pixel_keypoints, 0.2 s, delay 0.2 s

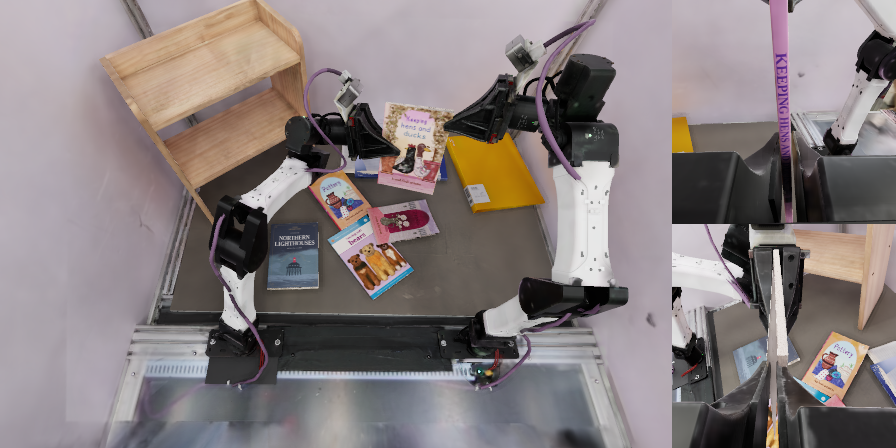R 215 -190 626, -95 -23 23, 32 -69 65, 5. L 123 -160 704, 93 11 -34, -32 69 -65, 5. Camera 938, -2 -48 -88

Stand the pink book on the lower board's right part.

R683364500613357489616339511 L505384500557390503559382497
